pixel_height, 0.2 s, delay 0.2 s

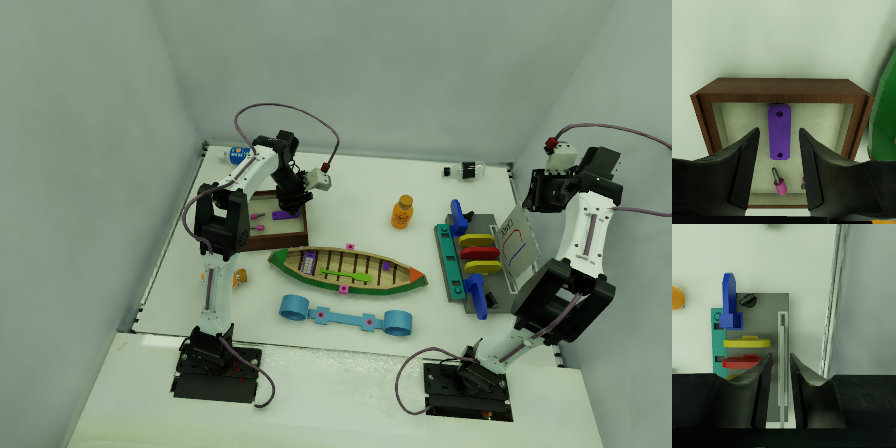R 513 702 553, -2 72 70, 100 0 2, 18. L -108 856 648, 37 93 5, 13 0 -99, 41. Camera 944, 2 83 56, 100 -2 0

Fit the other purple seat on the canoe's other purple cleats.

R530202243500500500501 L294209075499500500501
